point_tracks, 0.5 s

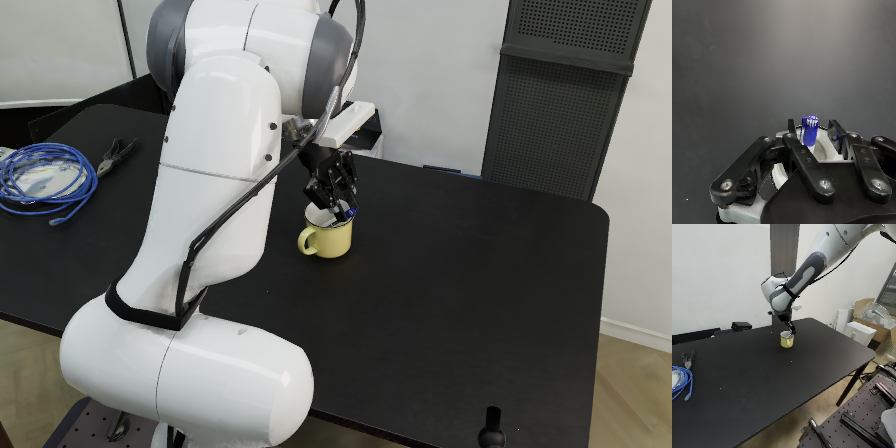R 21 -26 1300, 43 83 36, -51 55 -66, 41. Camera 922, 0 -77 -64
0: (319.3, 154.6, 1.257)
1: (355.3, 201.4, 1.321)
2: (339.1, 219.0, 1.280)

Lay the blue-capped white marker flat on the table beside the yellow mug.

0: (320.9, 156.4, 1.253)
1: (356.5, 202.8, 1.318)
2: (340.7, 220.8, 1.277)
